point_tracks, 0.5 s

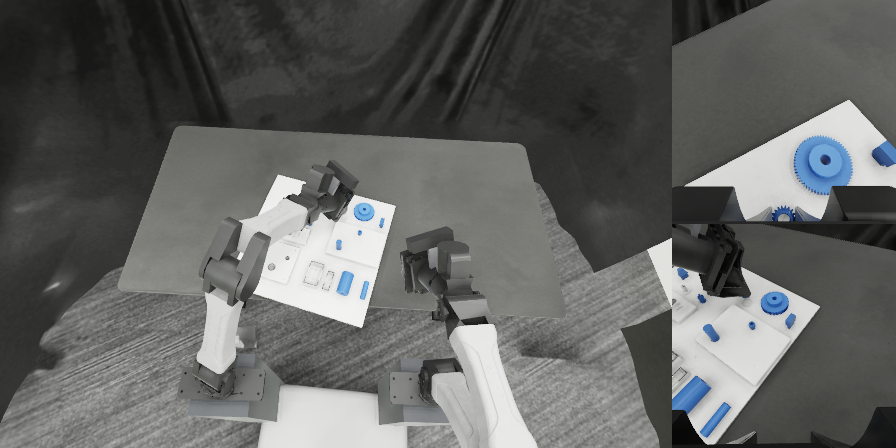R 185 115 884, -25 -32 91, 95 -27 17, 46. L 16 -44 1085, 56 -15 81, 68 64 -36, 18. Camera 961, 1 -49 -87
0: (438.9, 296.9, 0.775)
1: (400.8, 276.0, 0.879)
2: (426.1, 267.9, 0.890)
10: (316.7, 214.3, 0.988)
11: (345.9, 213.2, 1.079)
12: (337.0, 205.1, 1.092)

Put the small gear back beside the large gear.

0: (438.9, 296.9, 0.775)
1: (400.7, 276.1, 0.879)
2: (426.3, 267.8, 0.890)
10: (317.8, 218.2, 0.995)
11: (344.4, 215.9, 1.090)
12: (339.8, 211.6, 1.097)
